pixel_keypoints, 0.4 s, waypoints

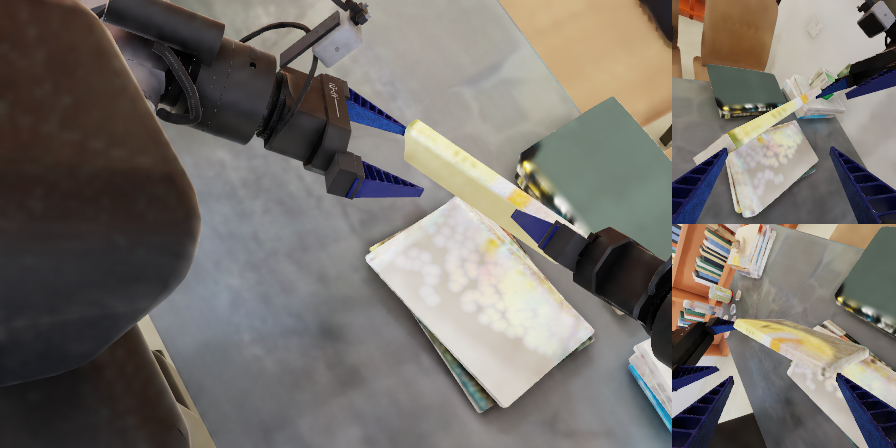R 206 12 789, -43 -44 78, 72 36 60, 103. L 69 -67 827, 91 26 31, 8 63 -77, 103. Camera 975, 0 -32 -95

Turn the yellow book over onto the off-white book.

R819693514692553508773586503 L477428522595538508590407497
